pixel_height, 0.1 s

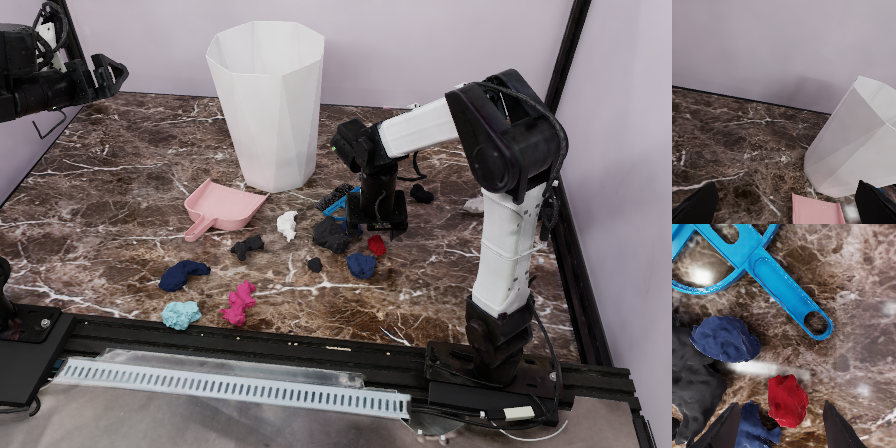R 69 729 736, 1 98 19, 100 -2 4, 59. L -408 487 878, 35 31 88, 90 -35 -24, 95. Camera 767, 0 69 72, 100 0 0

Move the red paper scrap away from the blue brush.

R375244018497499501499 L101078280
